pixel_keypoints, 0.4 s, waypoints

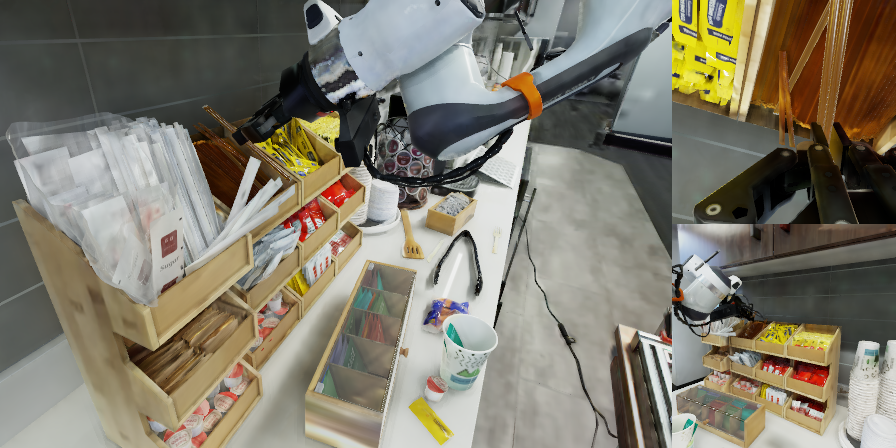R -138 -135 565, -77 28 57, -29 65 -71, 10. Camera 559, 5 -88 -48

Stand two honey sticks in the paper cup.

R487305477429358475423367488
